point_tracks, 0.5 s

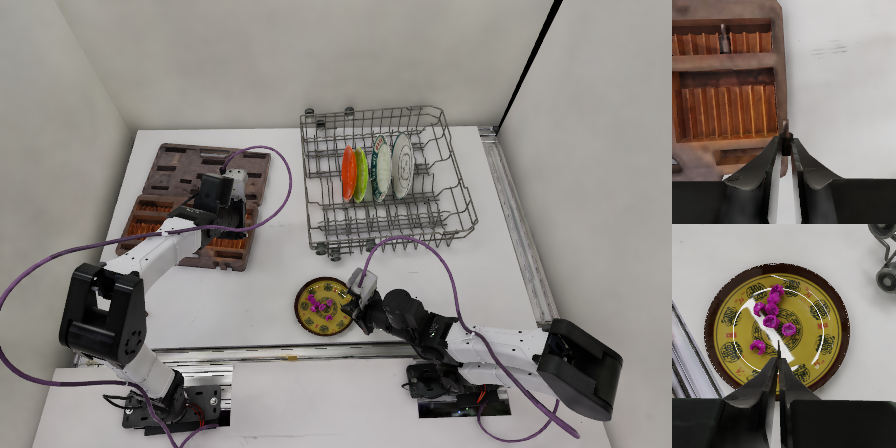R 22 194 959, -79 -21 58, 53 -71 46, 2. L -235 13 1021, 13 -9 99, 99 5 -13, 10. Camera 984, 2 -53 -85
0: (390.0, 326.0, 0.889)
1: (343.0, 311.6, 0.954)
2: (348.0, 303.9, 0.964)
10: (221.6, 234.9, 0.902)
11: (247.1, 229.5, 1.019)
12: (235.2, 228.9, 1.023)

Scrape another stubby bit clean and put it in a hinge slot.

0: (389.8, 326.8, 0.890)
1: (343.1, 312.6, 0.956)
2: (347.5, 305.6, 0.965)
10: (209.0, 208.0, 0.972)
11: (228.3, 204.8, 1.091)
12: (220.9, 204.3, 1.092)
